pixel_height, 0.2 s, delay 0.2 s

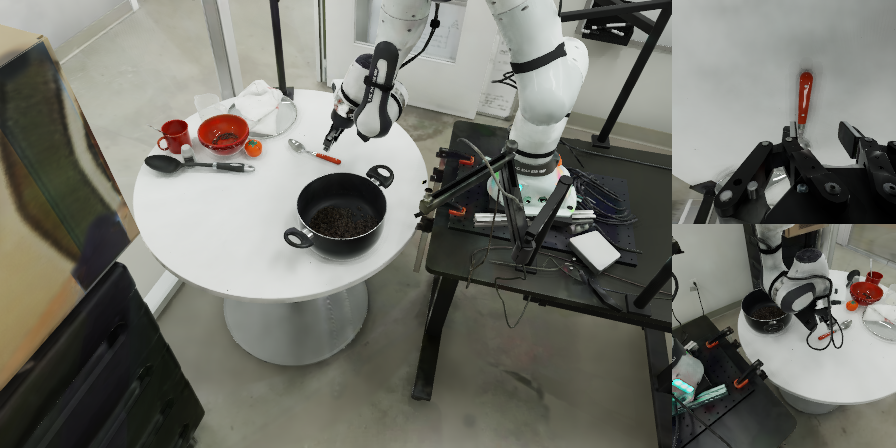R -22 1025 1198, -30 94 16, -45 1 -89, 46. Camera 1104, 0 76 65, 100 1 0

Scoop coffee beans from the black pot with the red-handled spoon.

R328145066501500502499
